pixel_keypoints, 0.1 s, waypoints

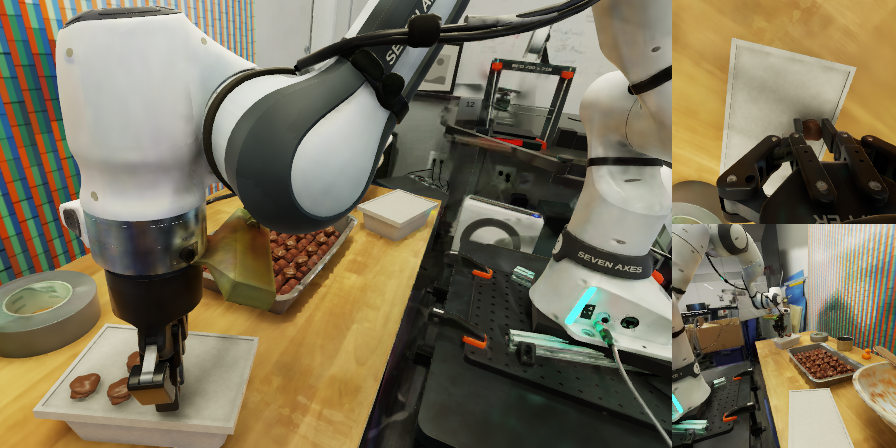R -173 171 387, -11 89 44, 20 45 -87, 24. Camera 417, 11 -89 -44

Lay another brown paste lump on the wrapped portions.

R328586489342707484335753492
